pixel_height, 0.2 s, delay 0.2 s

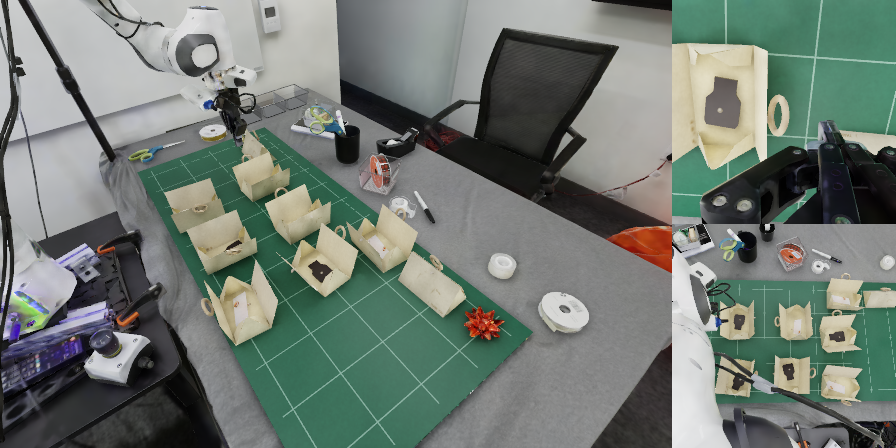R -319 498 926, -1 100 0, -63 -1 78, 0. Camera 627, -4 68 74, 100 5 0

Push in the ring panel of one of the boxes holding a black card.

R240141128500501499501
